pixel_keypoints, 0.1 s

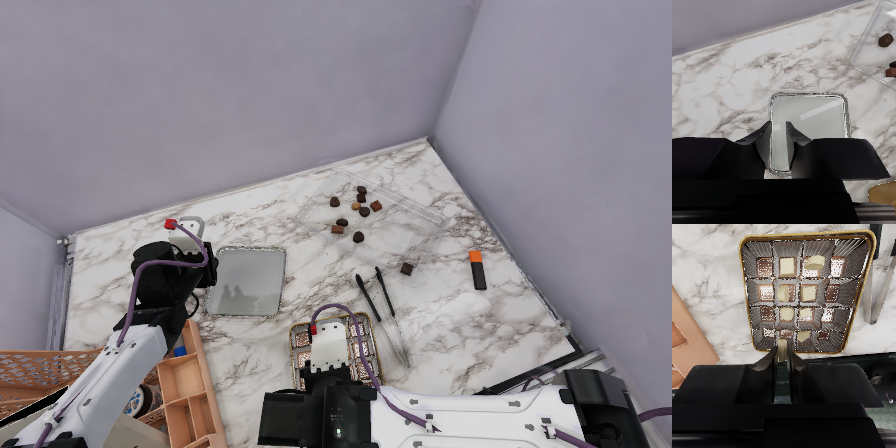R -16 310 573, -14 10 99, 98 -12 15, 12. L -297 85 725, 1 -44 90, 100 1 -1, 26. Camera 756, -1 -52 -85

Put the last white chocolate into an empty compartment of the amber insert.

R499803538490751535500747529 L351604500385554500363554500
